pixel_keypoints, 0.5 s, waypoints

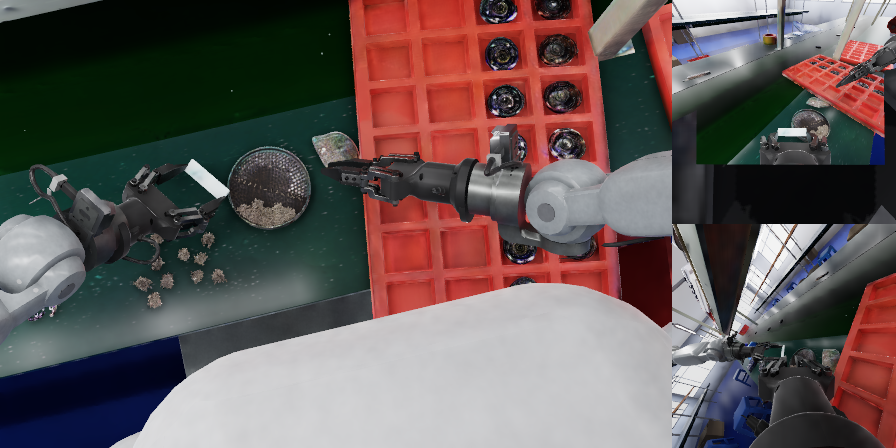R -5 -72 989, -90 -15 40, 43 -39 82, 22. L -186 -56 1052, 49 -37 79, 75 63 -18, 71. Camera 1086, 0 -16 -99

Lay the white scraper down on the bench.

R517474520429445517445440519 L301497503386483490369437483
